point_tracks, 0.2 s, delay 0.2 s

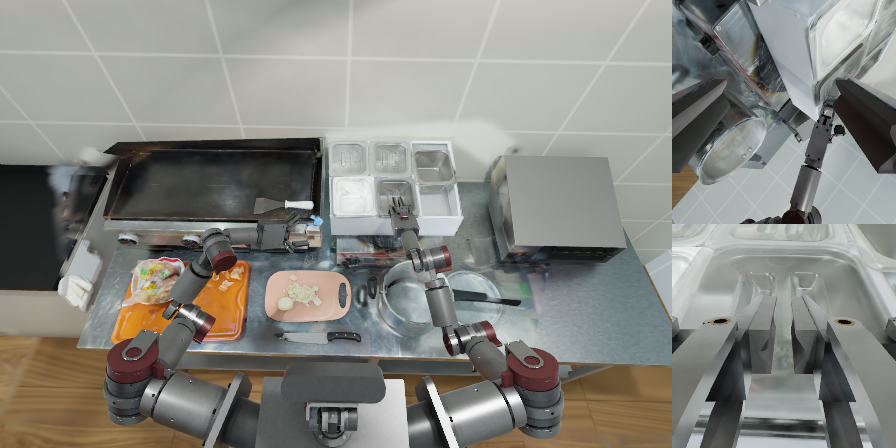R 232 -87 1380, -4 -59 81, 100 -2 3, 10. L -90 27 1241, 72 -3 70, 22 -94 -27, 69. Camera 1399, 1 -55 -83
0: (402.7, 219.3, 1.283)
1: (393.0, 201.2, 1.379)
2: (400.7, 201.0, 1.380)
10: (280.8, 233.7, 1.157)
11: (312.2, 219.6, 1.229)
12: (307.0, 243.9, 1.253)

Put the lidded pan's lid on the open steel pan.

0: (402.6, 220.1, 1.286)
1: (394.3, 202.0, 1.383)
2: (399.5, 201.9, 1.383)
10: (280.8, 233.7, 1.157)
11: (312.2, 219.5, 1.229)
12: (306.9, 243.9, 1.253)
